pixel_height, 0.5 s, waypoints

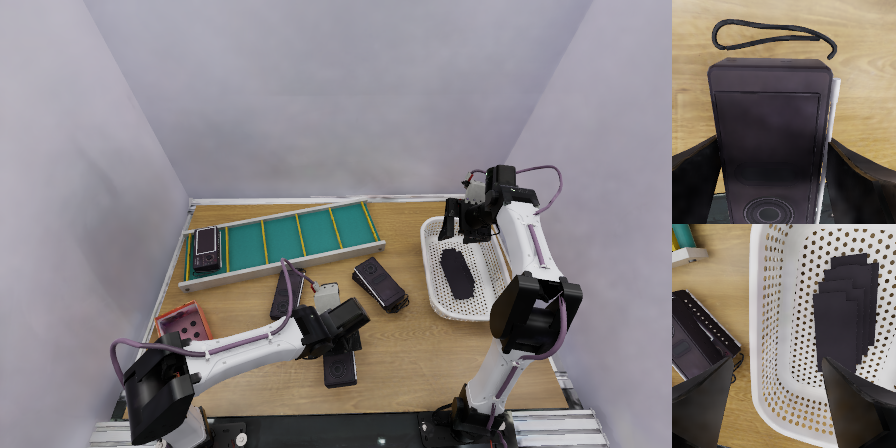R 325 705 514, -23 86 45, 97 25 2, 72. L -1 802 253, 13 90 42, 98 -19 10, 76. Camera 887, 0 78 62, 100 1 0

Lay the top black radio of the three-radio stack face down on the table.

R459268064465482469499 L328350032504501523485
